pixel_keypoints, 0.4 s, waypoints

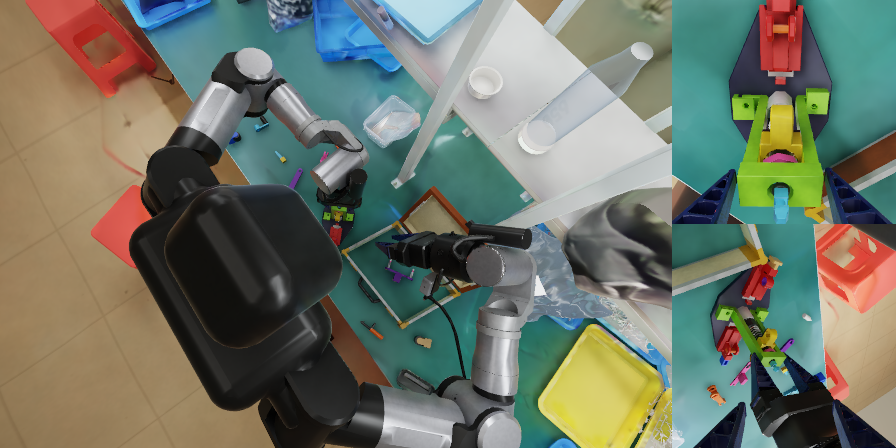R 125 43 773, -56 -5 83, -81 26 -53, 54. L 9 -50 947, 0 23 97, 99 12 -3, 56. Camera 1044, 0 -23 -97

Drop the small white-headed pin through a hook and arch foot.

R589534500560521498540532503 L503452477515474480492470480
